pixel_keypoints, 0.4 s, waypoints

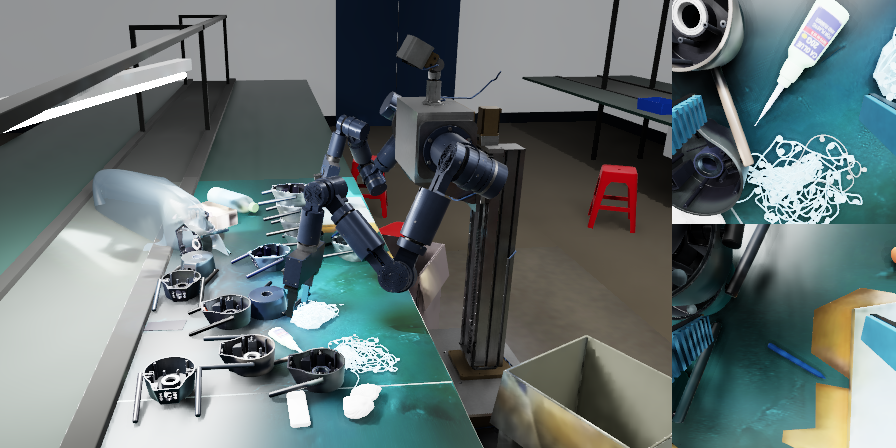R -55 -94 2385, -27 91 31, -11 -35 93, 92. L -100 210 1611, -17 93 33, 33 -26 91, 91. Camera 884, 0 -94 -34

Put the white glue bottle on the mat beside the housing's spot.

R494420499 L453561522467614514436633530
